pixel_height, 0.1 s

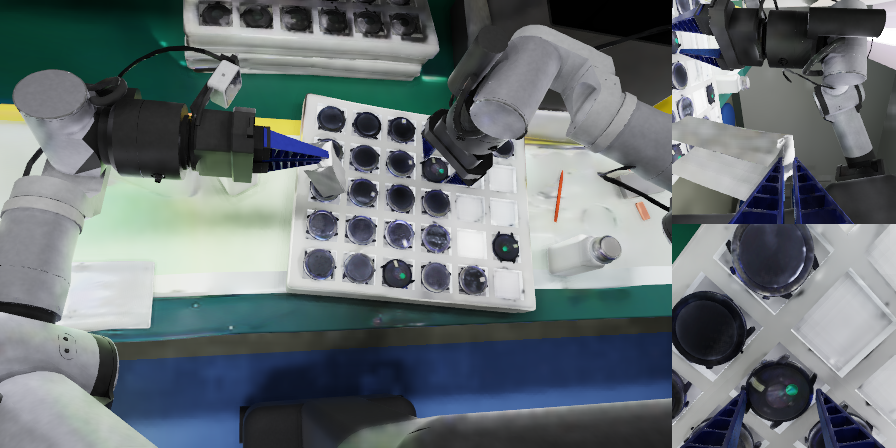R 318 675 318, 13 99 10, 66 -1 -75, 52. L 78 491 235, 100 0 5, 0 -100 0, 8. Camera 739, 19 94 28, 98 -19 0

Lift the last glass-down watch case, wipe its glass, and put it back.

R441164075500500500500 L320155248500500500492
